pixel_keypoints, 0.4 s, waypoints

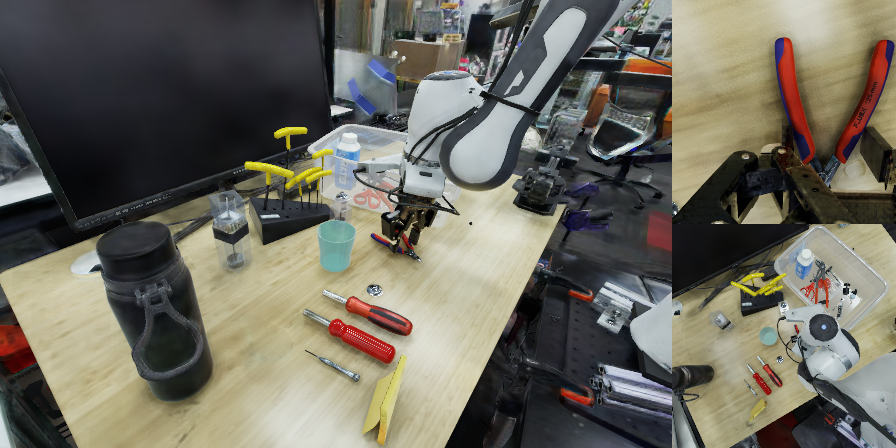R 147 43 707, -8 80 60, 85 -26 46, 53. Camera 434, 5 -83 -55

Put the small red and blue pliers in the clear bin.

R581459497564531515571526480
